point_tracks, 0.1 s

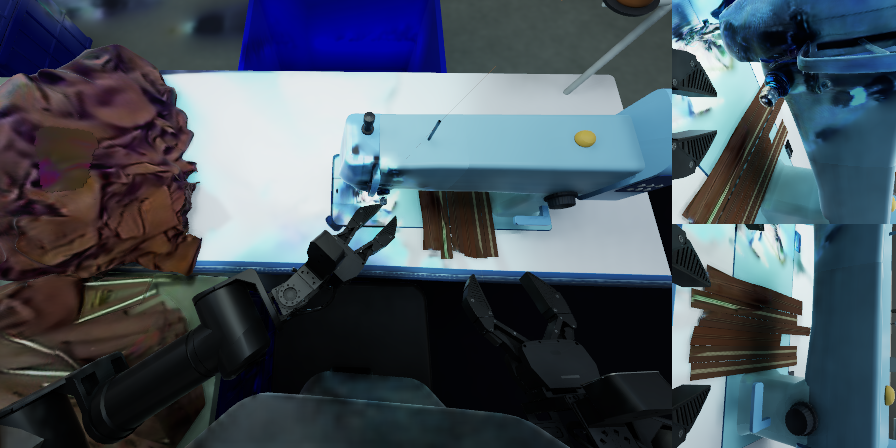R 286 91 426, -3 -71 70, 100 -6 -2, 89. L 98 -15 494, 66 -58 48, 72 67 -19, 32. Camera 522, -4 -23 -97
0: (537.2, 347.0, 0.342)
1: (464.9, 276.6, 0.427)
2: (526.9, 273.3, 0.425)
10: (346.4, 253.4, 0.436)
11: (392.9, 225.0, 0.489)
12: (374.0, 208.4, 0.499)

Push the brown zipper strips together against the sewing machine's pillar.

0: (537.1, 347.1, 0.342)
1: (464.6, 276.6, 0.427)
2: (527.1, 273.3, 0.425)
10: (341.6, 256.8, 0.429)
11: (390.0, 228.8, 0.482)
12: (370.4, 211.0, 0.492)
